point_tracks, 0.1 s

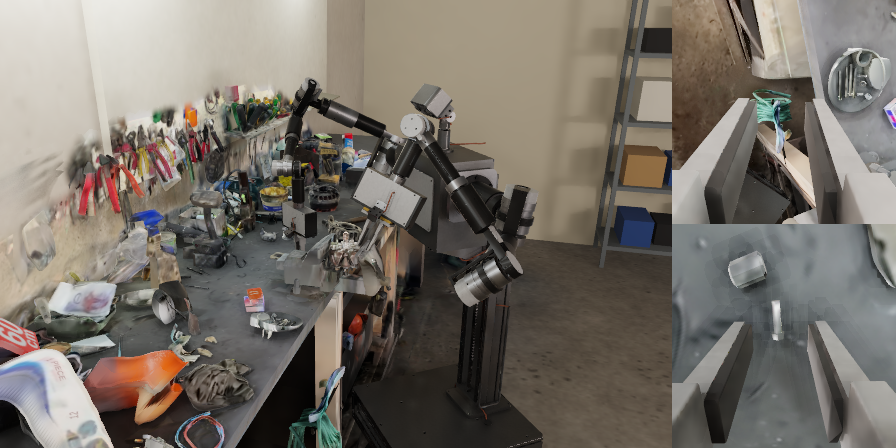R -123 95 2009, 0 94 35, -58 -28 77, 23. L 69 45 1389, -43 87 23, -81 -48 32, 18. Camera 805, 0 -94 -34
0: (299.0, 218.7, 1.967)
1: (303.3, 254.0, 1.992)
2: (296.7, 250.0, 2.025)
10: (388.4, 198.0, 1.361)
11: (358.8, 239.2, 1.395)
12: (372.3, 247.2, 1.382)

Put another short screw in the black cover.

0: (299.1, 219.9, 1.968)
1: (303.3, 255.1, 1.994)
2: (296.7, 251.1, 2.026)
10: (388.0, 198.7, 1.363)
11: (358.5, 239.9, 1.396)
12: (371.7, 247.7, 1.384)
